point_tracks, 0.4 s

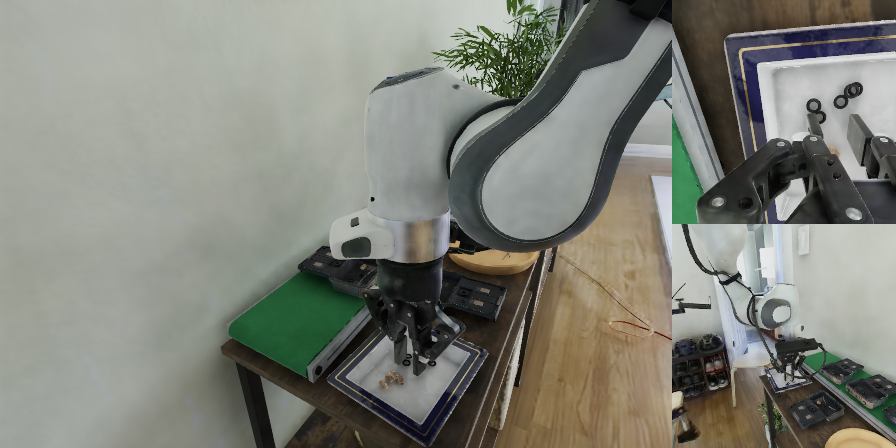R 98 177 479, 9 91 41, 68 24 -69, 27. Camera 390, -7 -91 -42
0: (409.5, 281.6, 0.430)
1: (396.1, 350.1, 0.495)
2: (425.3, 367.8, 0.463)

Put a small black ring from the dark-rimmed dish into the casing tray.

0: (402.7, 286.4, 0.437)
1: (389.0, 352.8, 0.502)
2: (417.1, 370.7, 0.471)
